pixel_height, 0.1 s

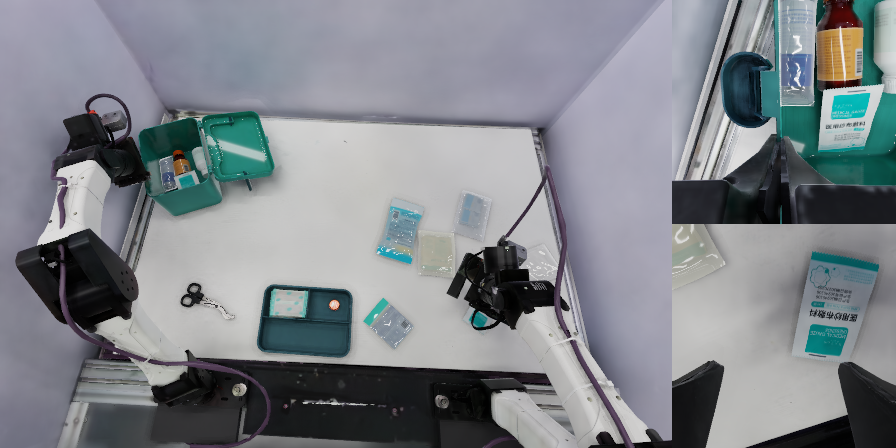R 315 793 150, 17 94 31, 88 0 -48, 81. L -480 743 450, -15 81 57, 95 -5 32, 2. Camera 866, 0 92 39, 100 0 0

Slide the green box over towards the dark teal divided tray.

R492300059504513497501 L145178118498501500498
